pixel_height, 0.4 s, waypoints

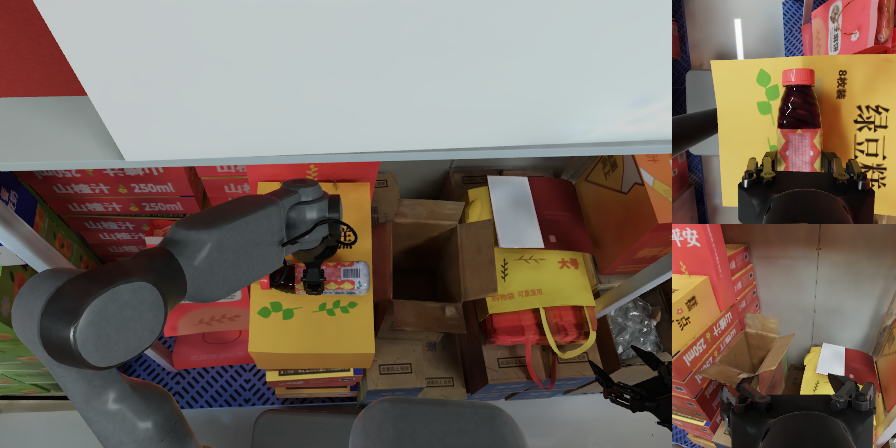R 524 1035 238, -28 57 78, 95 3 32, 89. L -16 1038 381, 3 100 -1, 0 1 100, 55. Camera 1077, 2 90 43, 100 -2 0

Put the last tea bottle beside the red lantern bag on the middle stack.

L314275075491474469460
